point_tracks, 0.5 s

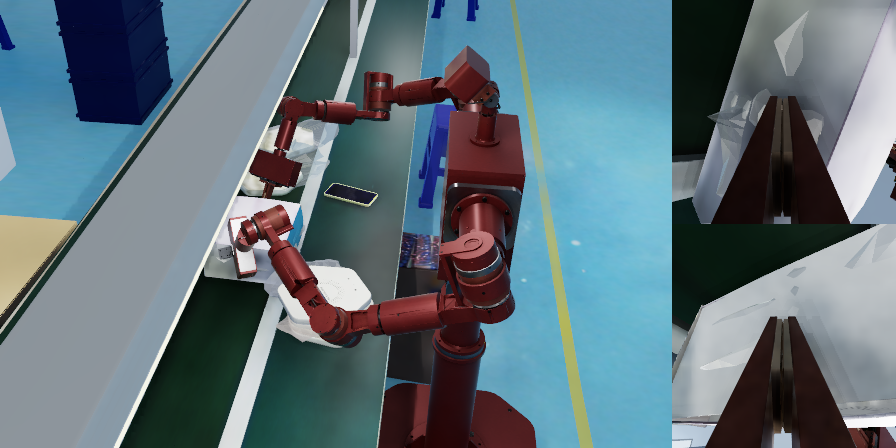R -207 -64 2195, -30 95 9, 83 31 -46, 0. L -254 82 1965, -21 23 95, -21 -96 18, 0. Camera 1300, 0 -83 -56
0: (277.0, 162.5, 2.183)
1: (262.1, 201.0, 2.199)
2: (267.5, 203.0, 2.190)
10: (242.6, 246.5, 1.851)
11: (237.5, 251.9, 1.967)
12: (238.9, 259.4, 1.964)

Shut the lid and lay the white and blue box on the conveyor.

0: (267.6, 163.9, 2.174)
1: (251.5, 202.0, 2.191)
2: (256.7, 204.2, 2.182)
10: (232.8, 247.1, 1.849)
11: (226.4, 252.5, 1.964)
12: (228.2, 259.9, 1.961)
